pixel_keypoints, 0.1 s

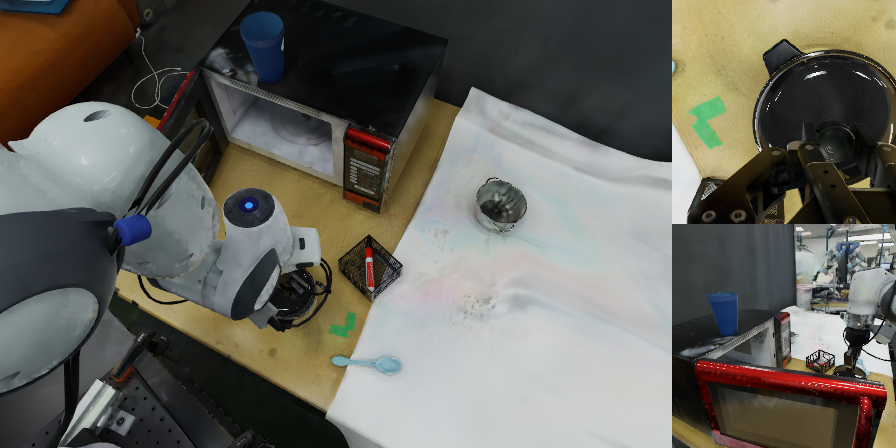R -109 127 893, 2 44 90, -77 -57 30, 31. Camera 966, 0 -46 -89

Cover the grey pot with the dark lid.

R442562522454597524447588514
